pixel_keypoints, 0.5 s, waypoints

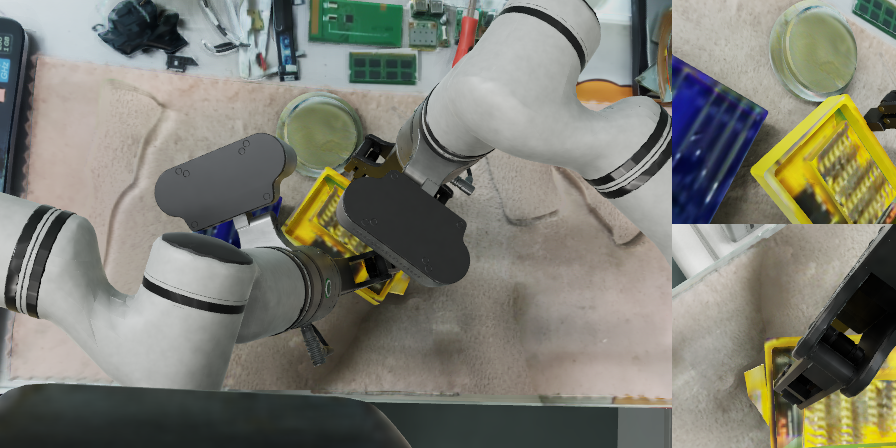R 45 -29 825, -20 21 96, -82 -57 -5, 48. L 17 46 802, 29 1 96, 91 -32 -27, 46. Camera 864, 15 -13 -98

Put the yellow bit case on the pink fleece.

R624423553612508545551443544 L532584551598556544537585543
